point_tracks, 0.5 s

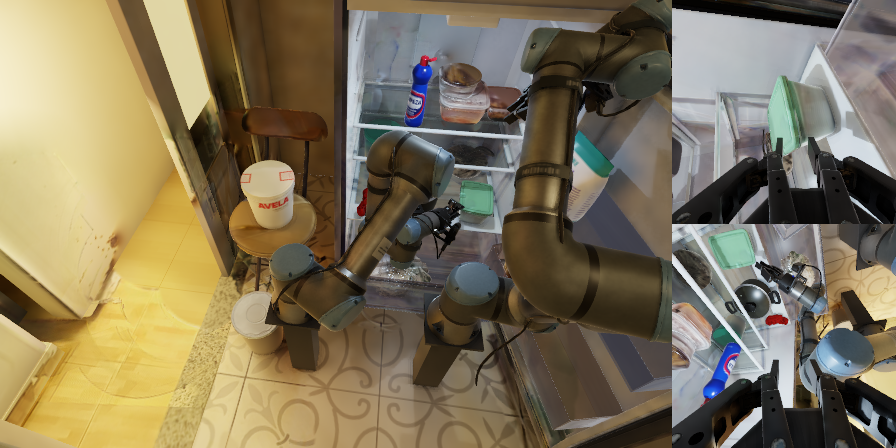R 420 -264 908, -44 34 83, -42 74 -53, 36. L 452 -50 1399, 75 -25 62, -24 76 60, 30. Camera 1384, 0 -64 -77
0: (558.4, 81.0, 0.808)
1: (513.8, 107.0, 0.923)
2: (509.7, 120.8, 0.893)
10: (439.7, 218.3, 1.326)
11: (455.6, 215.7, 1.414)
12: (461.6, 205.1, 1.384)

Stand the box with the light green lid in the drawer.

0: (558.4, 81.0, 0.808)
1: (513.9, 107.1, 0.923)
2: (509.8, 120.9, 0.893)
10: (443.3, 217.0, 1.340)
11: (460.7, 211.6, 1.420)
12: (463.2, 207.4, 1.408)
